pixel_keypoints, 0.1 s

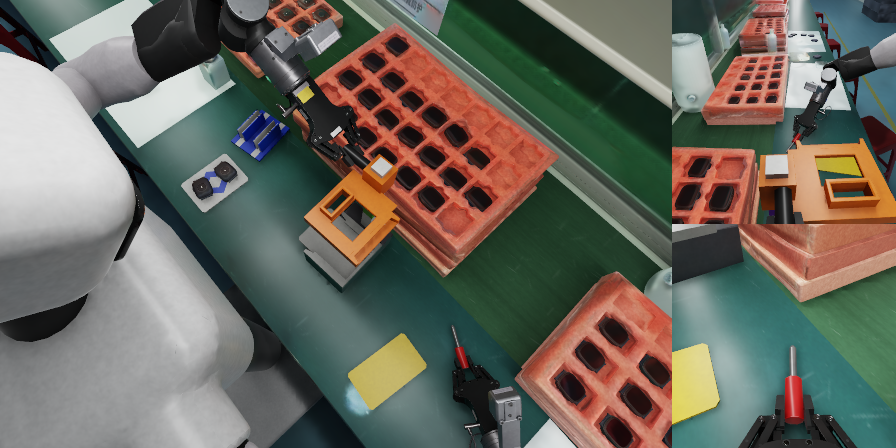R 262 287 786, -15 -62 77, 98 -17 6, 17. L 27 -113 628, 62 73 27, -69 68 -26, 18. Camera 851, 0 -34 -94

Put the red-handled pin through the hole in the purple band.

R654797500622710501631707499 L469305495512401498521390491
